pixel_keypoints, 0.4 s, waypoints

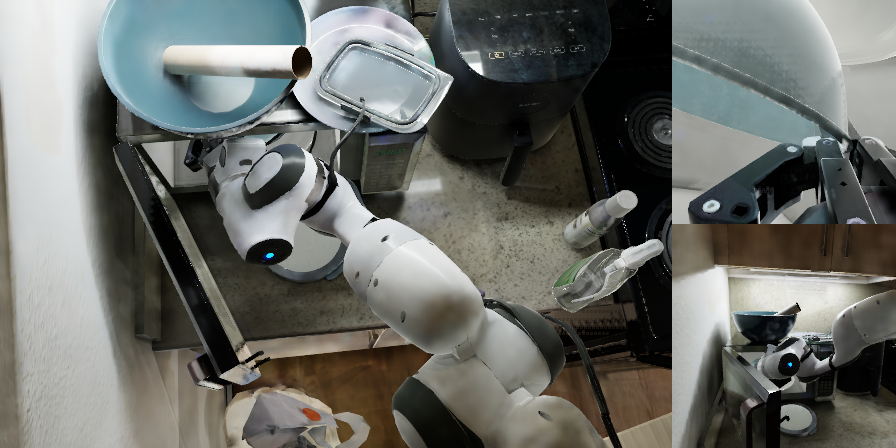R -235 -187 1090, -40 -67 62, -81 58 10, 9. Camera 1126, 0 -29 -96

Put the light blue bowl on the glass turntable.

R389409508382334505357361508
